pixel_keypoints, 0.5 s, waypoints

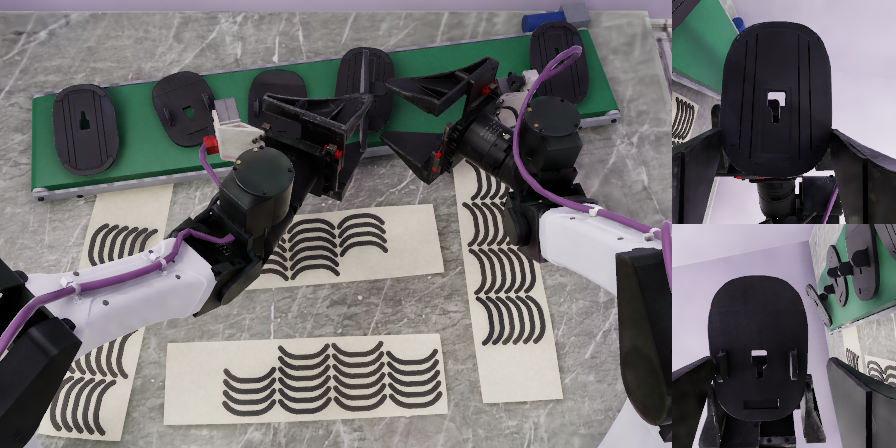R 74 -137 810, -72 -58 38, -2 56 83, 86. L 22 -115 781, 42 -74 52, 5 -55 -83, 80. Camera 863, 2 -39 -92

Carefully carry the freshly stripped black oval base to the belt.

R614448480528331467538399487 L422476471472330497462406478
